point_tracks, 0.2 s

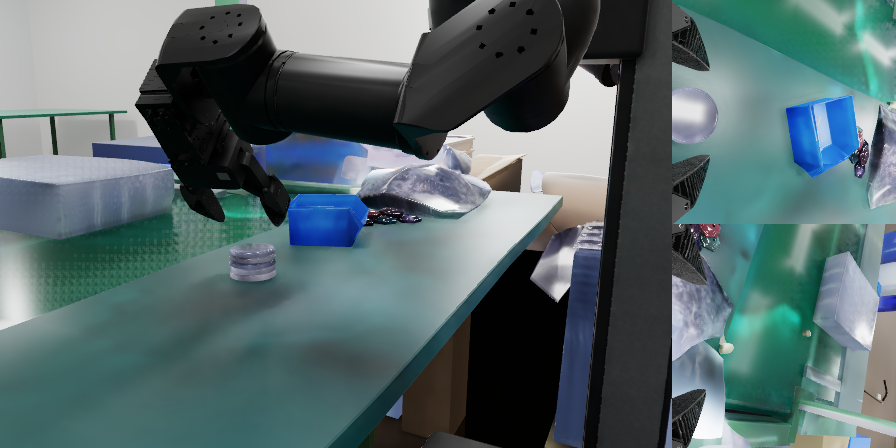R 206 -272 1359, -81 54 23, 12 -23 97, 92. L -118 -3 841, 20 54 82, 96 7 -29, 78. Camera 257, 0 -98 -22
0: (475.3, 68.7, 1.332)
1: (429.6, 102.1, 1.304)
2: (428.1, 100.4, 1.413)
10: (218.7, 168.3, 0.743)
11: (283.4, 224.4, 0.827)
12: (218.2, 219.4, 0.855)

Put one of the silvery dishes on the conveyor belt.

10: (219.6, 180.6, 0.744)
11: (284.0, 235.6, 0.828)
12: (220.2, 230.6, 0.856)
